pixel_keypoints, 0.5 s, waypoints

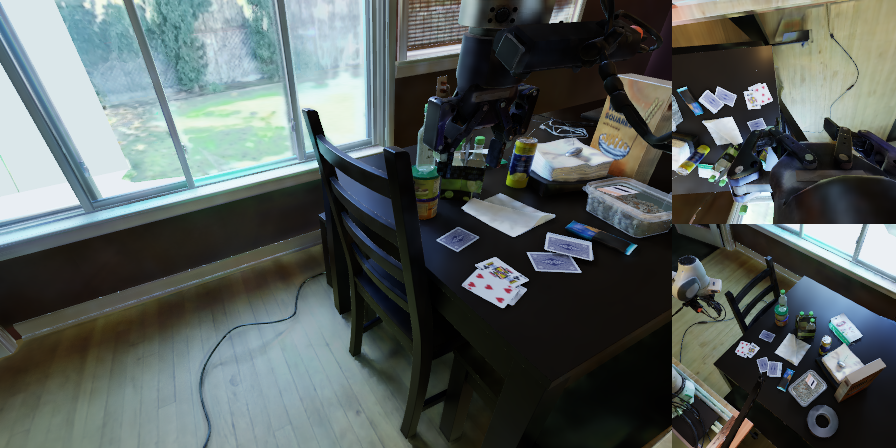R 181 -76 447, 3 80 60, -94 23 -25, 77. Camera 492, -7 -83 -55

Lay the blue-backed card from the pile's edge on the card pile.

R708380810691459789682498725
